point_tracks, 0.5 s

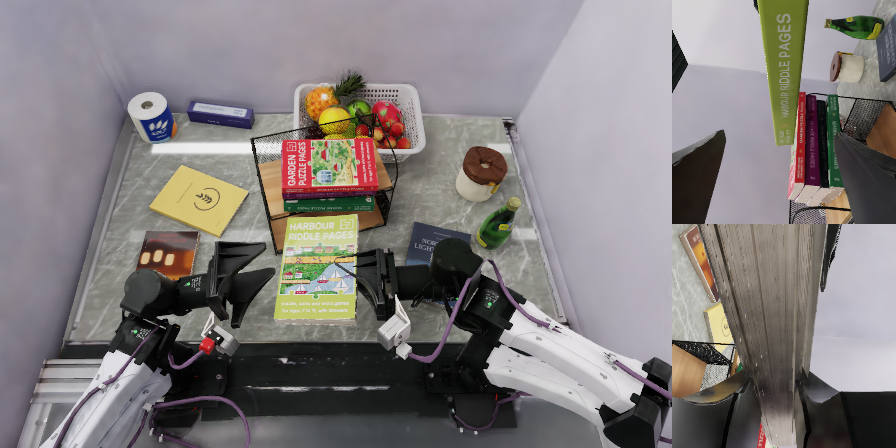R 13 79 739, -100 7 6, -9 -57 -81, 22. L -126 71 753, 99 -14 0, 8 55 83, 89. Camera 973, 3 -51 -86
0: (414.0, 265.3, 0.731)
1: (344.3, 275.9, 0.756)
2: (342.4, 263.9, 0.722)
10: (195.4, 274.2, 0.752)
11: (269.9, 278.6, 0.798)
12: (256.5, 248.7, 0.708)

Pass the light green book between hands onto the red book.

0: (414.1, 265.2, 0.731)
1: (343.8, 272.6, 0.746)
2: (342.9, 266.9, 0.730)
10: (197.9, 274.3, 0.759)
11: (271.9, 278.8, 0.804)
12: (258.5, 248.7, 0.714)
